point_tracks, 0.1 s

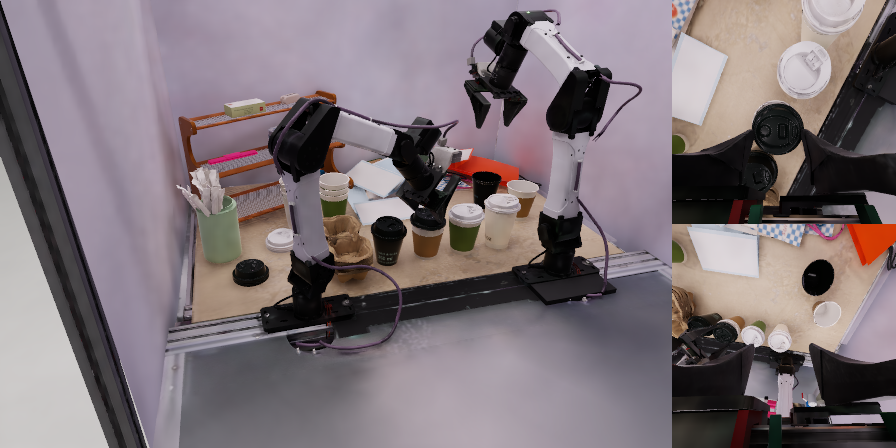R 413 -271 1226, -18 68 71, 92 -13 36, 85. L 233 -34 1159, 54 44 72, 62 37 -69, 75. Camera 675, -1 -87 -49
0: (512.5, 80.5, 1.141)
1: (475.9, 122.5, 1.207)
2: (507.9, 120.4, 1.245)
10: (408.6, 186.4, 1.073)
11: (443.8, 217.1, 1.126)
12: (415.0, 203.7, 1.192)

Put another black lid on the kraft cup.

10: (410.1, 187.0, 1.078)
11: (444.6, 216.5, 1.135)
12: (415.9, 203.7, 1.197)
